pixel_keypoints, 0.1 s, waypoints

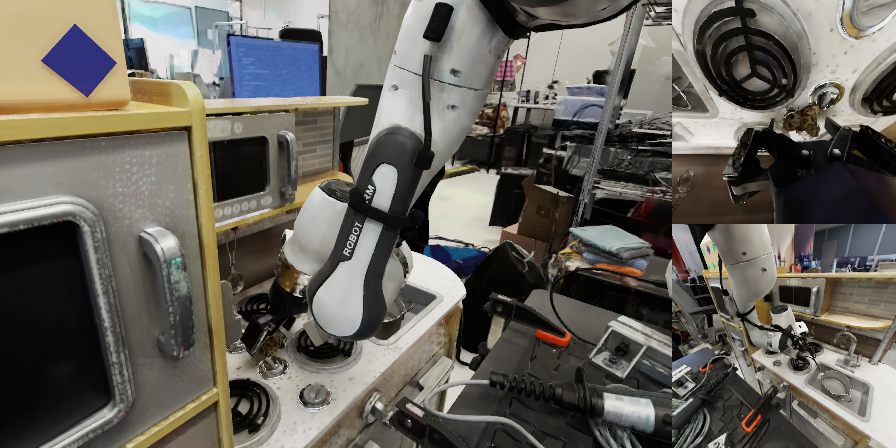R -122 210 705, -39 75 54, -56 27 -78, 88. Camera 533, 4 -93 -35

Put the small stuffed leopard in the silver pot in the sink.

R455609499446659478419687523
